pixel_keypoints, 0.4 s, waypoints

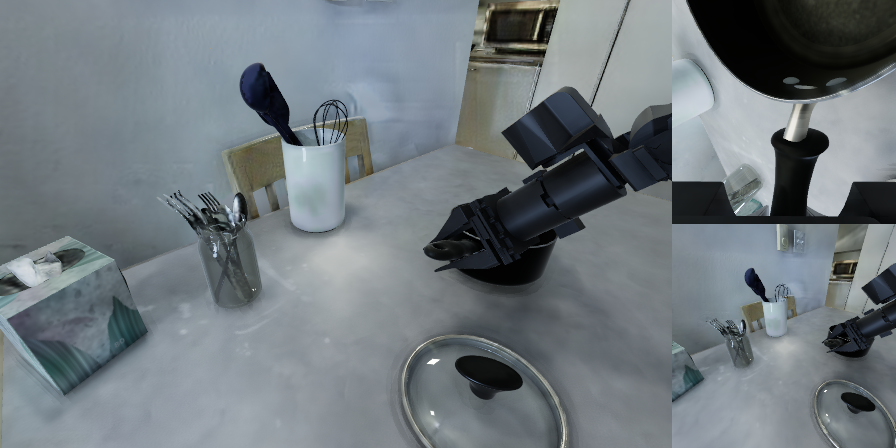R 134 42 437, -51 45 73, 40 88 -26, 28. Camera 373, -2 -85 -52

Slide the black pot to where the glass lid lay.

R605530444529562461543610462
